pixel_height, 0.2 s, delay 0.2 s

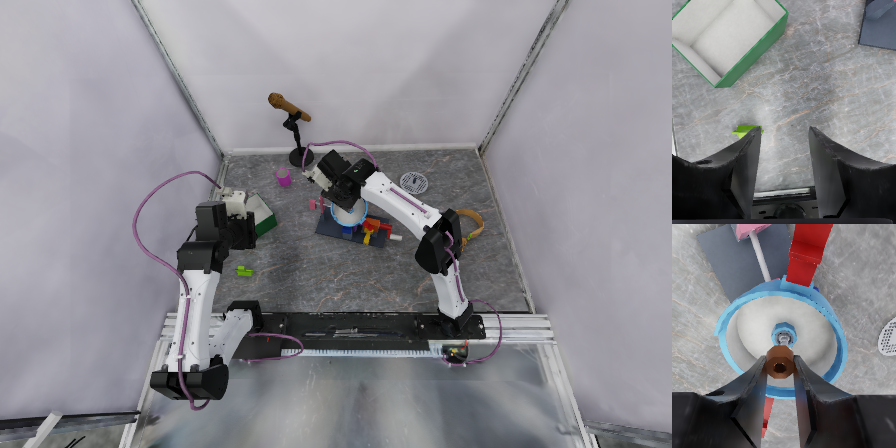R -4 781 522, -20 89 41, 55 -24 80, 23. L -291 735 393, 7 70 71, 99 0 -11, 39. Camera 971, -4 87 50, 100 5 0

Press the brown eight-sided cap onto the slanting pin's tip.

R347204186501500499477 L248234236500500500501
